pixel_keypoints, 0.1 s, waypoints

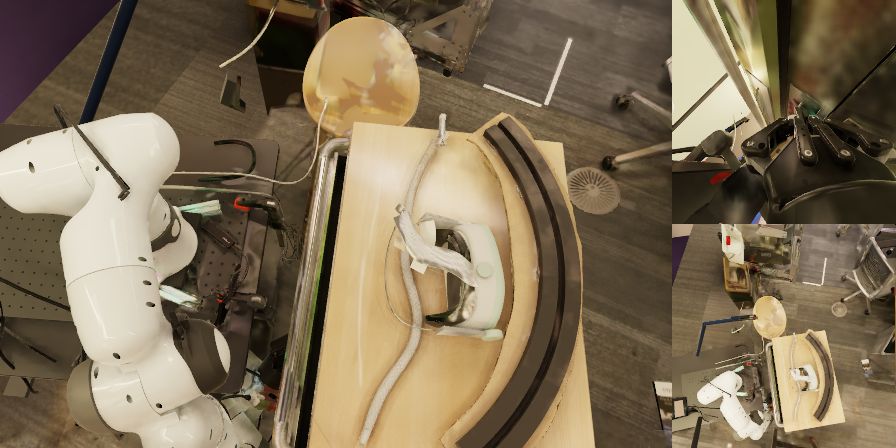R -47 230 991, 62 -72 -30, 72 37 59, 6. Camera 806, 0 -43 -90

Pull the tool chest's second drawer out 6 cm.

R430707503457653504464656500
